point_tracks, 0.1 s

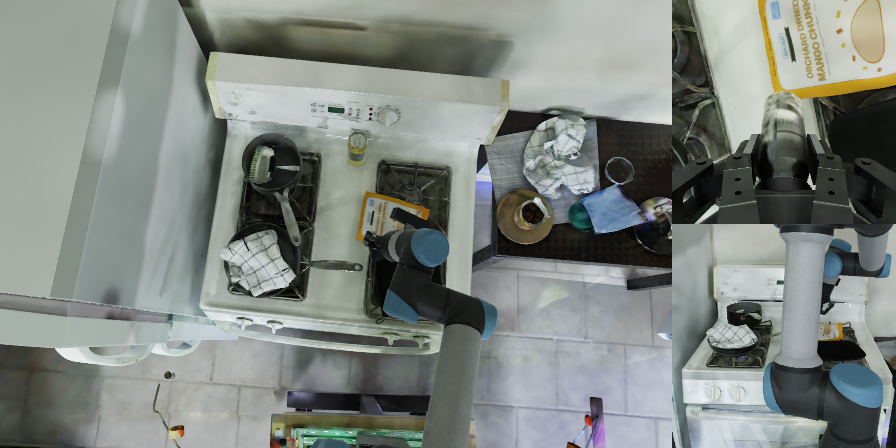R 104 55 1286, -31 3 95, 88 38 28, 34. Camera 1597, 0 -21 -98
0: (396.4, 246.1, 1.172)
1: (367.3, 241.6, 1.278)
2: (385.5, 249.5, 1.293)

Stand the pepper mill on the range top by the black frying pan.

0: (368.1, 220.0, 1.221)
1: (343.9, 230.3, 1.324)
2: (354.4, 238.5, 1.328)
